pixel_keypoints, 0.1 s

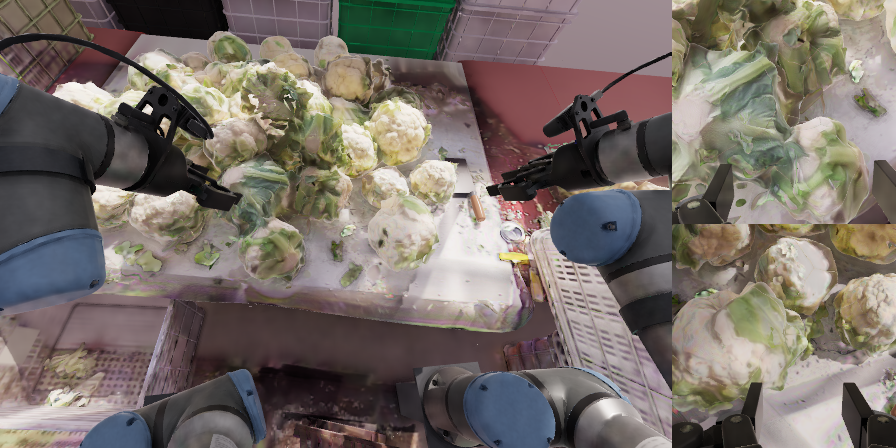R 323 -79 555, -36 8 93, 77 -54 35, 47. L -204 -68 503, 27 6 96, 79 56 -26, 81. Camera 757, 5 -49 -87

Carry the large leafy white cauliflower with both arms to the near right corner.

R722427565650464544661438543 L381422601444478560415424578
